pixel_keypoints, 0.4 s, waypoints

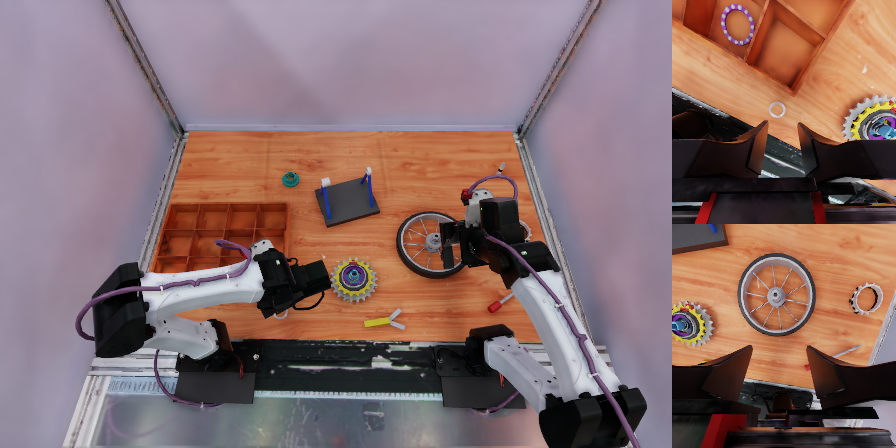R 293 64 871, -9 -13 99, 99 -15 7, 87. L -133 179 894, -23 9 97, 86 -44 24, 49. Camera 936, -2 -51 -86

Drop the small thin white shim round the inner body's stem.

R651559500602546499648535500 L445629530452610525429628527
